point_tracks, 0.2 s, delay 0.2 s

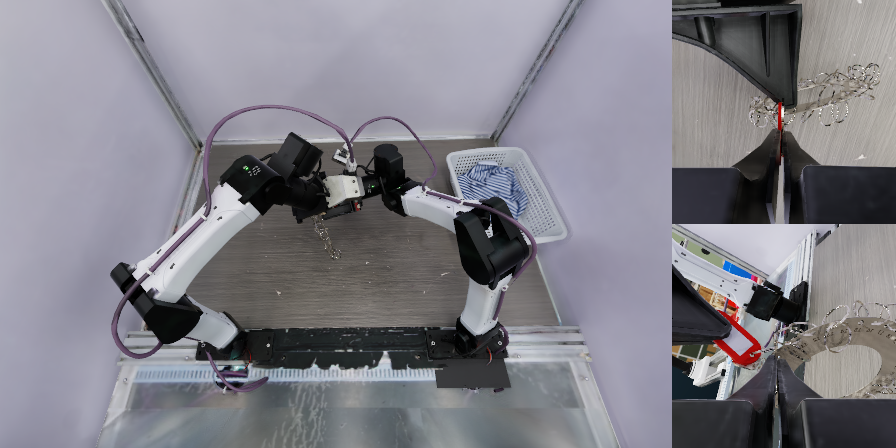R -24 -27 750, -95 29 -8, -10 -7 99, 2. L -42 -33 700, 49 12 87, 20 95 -25, 3. Camera 856, -3 -49 -87
0: (371.6, 200.1, 0.760)
1: (326.8, 213.6, 0.739)
2: (326.2, 213.3, 0.761)
10: (286.0, 199.9, 0.596)
11: (319.1, 214.5, 0.697)
12: (317.3, 205.1, 0.703)

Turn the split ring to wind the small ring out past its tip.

0: (371.5, 199.7, 0.759)
1: (326.9, 213.9, 0.738)
2: (326.3, 213.6, 0.758)
10: (285.8, 200.0, 0.602)
11: (317.9, 213.4, 0.704)
12: (316.3, 205.5, 0.709)
